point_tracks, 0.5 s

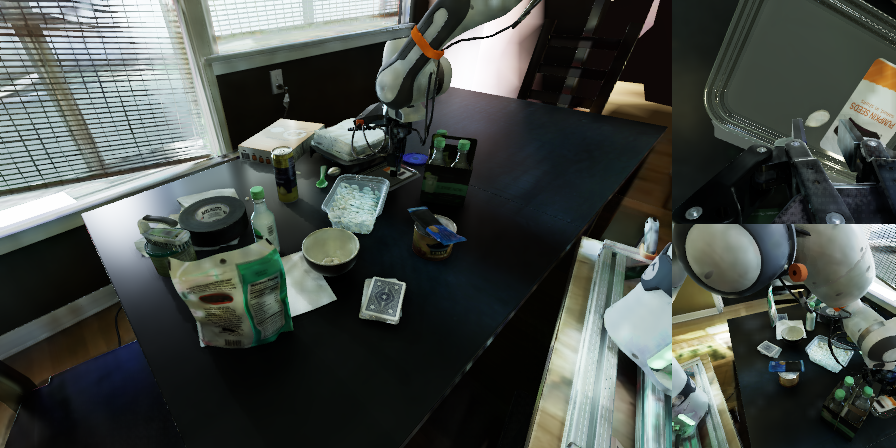R 176 -158 967, 6 81 58, 41 -55 73, 30. Camera 480, -4 -81 -59
0: (397.5, 130.9, 0.897)
1: (393.1, 174.3, 0.949)
2: (397.8, 166.9, 0.986)

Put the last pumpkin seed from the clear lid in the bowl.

0: (395.8, 135.6, 0.909)
1: (390.6, 178.1, 0.961)
2: (395.4, 170.8, 0.998)
